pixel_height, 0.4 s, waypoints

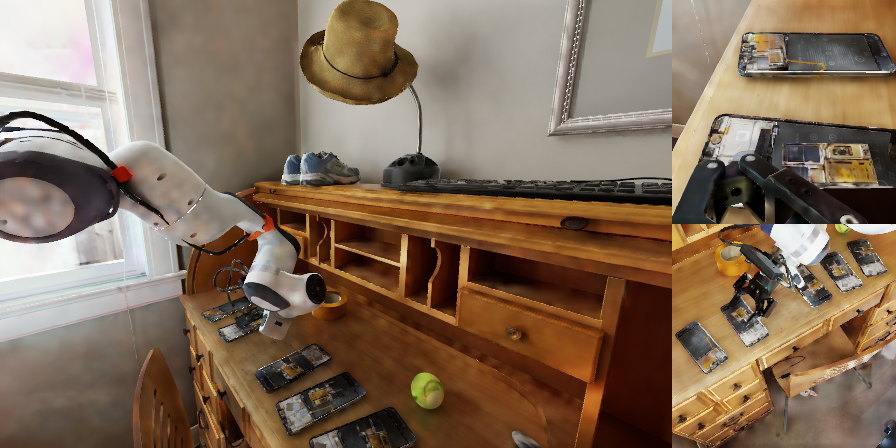R -258 432 774, -64 51 57, 66 -2 75, 82. Camera 638, 0 19 98, 100 0 0

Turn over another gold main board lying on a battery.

R253321187499499503499
